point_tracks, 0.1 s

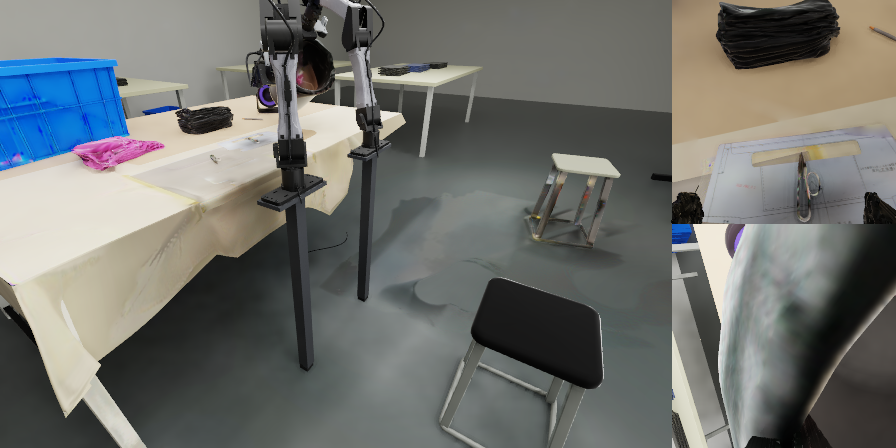R -157 -795 1431, -41 21 89, 34 94 -7, 4. L -271 -511 1192, -64 -1 77, 73 -29 61, 62. Camera 1143, 0 -87 -50
0: (309.2, 19.7, 1.324)
1: (298.9, 38.3, 1.431)
2: (300.8, 43.3, 1.430)
10: (277.9, 71.2, 1.100)
11: (270.7, 82.2, 1.217)
12: (250.9, 82.9, 1.167)

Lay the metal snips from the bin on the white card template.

0: (328.0, 11.6, 1.321)
1: (316.6, 30.4, 1.429)
2: (318.0, 34.7, 1.428)
10: (260.5, 79.1, 1.070)
11: (254.0, 98.4, 1.186)
12: (234.6, 100.6, 1.129)
